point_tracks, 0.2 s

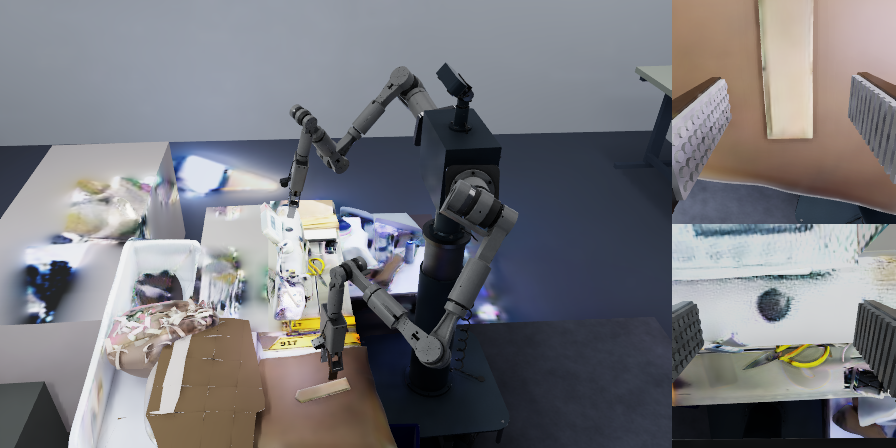R -152 -48 1983, -22 81 54, -5 -57 82, 74. L -21 401 1654, -8 84 53, -33 -53 78, 60. Camera 1365, 0 -83 -56
0: (297.4, 179.4, 1.918)
1: (290.5, 217.6, 1.944)
2: (290.9, 202.3, 2.021)
10: (331.8, 335.8, 1.590)
11: (324.2, 357.5, 1.685)
12: (333.3, 378.0, 1.623)

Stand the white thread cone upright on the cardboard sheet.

0: (299.9, 190.7, 1.861)
1: (290.8, 229.7, 1.886)
2: (291.2, 213.3, 1.964)
10: (331.7, 335.8, 1.589)
11: (324.1, 357.4, 1.685)
12: (333.3, 378.2, 1.622)
